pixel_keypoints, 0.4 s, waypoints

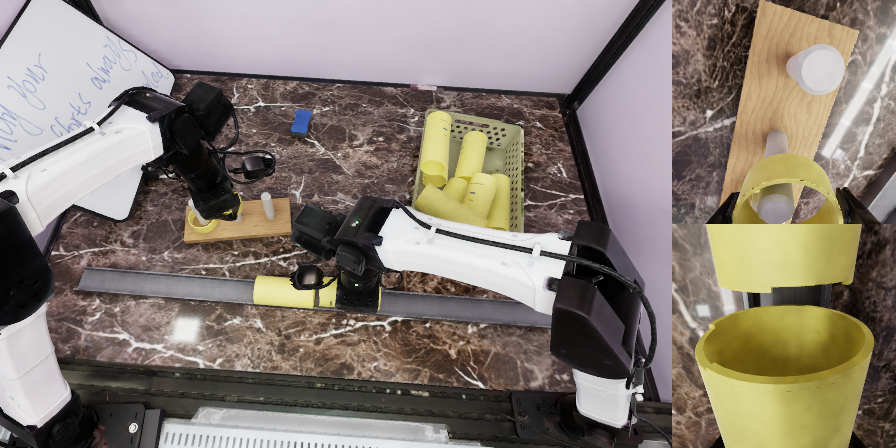R 36 124 690, 1 47 88, 9 -88 46, 52. L -205 -38 727, 12 43 89, 41 80 -44, 52. Camera 724, 2 -46 -89

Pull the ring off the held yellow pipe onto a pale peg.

R497577514496618533498592502 L372439571401492576397474550
